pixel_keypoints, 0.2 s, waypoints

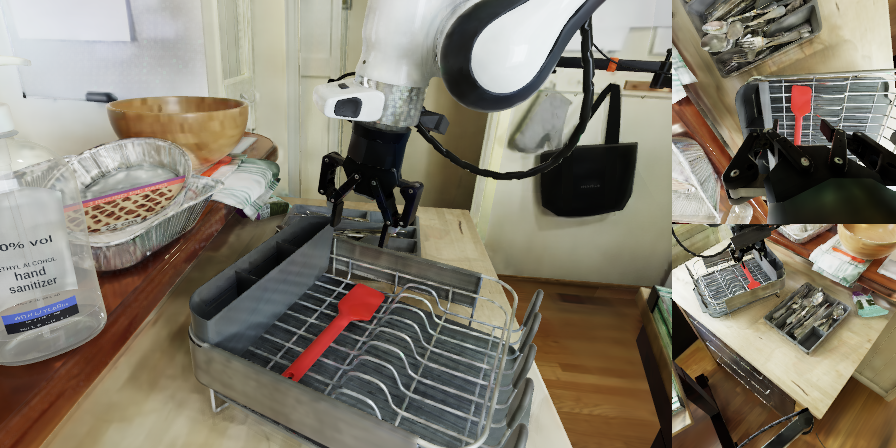R 33 13 607, -15 86 49, 85 37 -37, 72. Camera 451, 3 -90 -43

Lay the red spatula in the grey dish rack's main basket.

R549361471502468472562503469
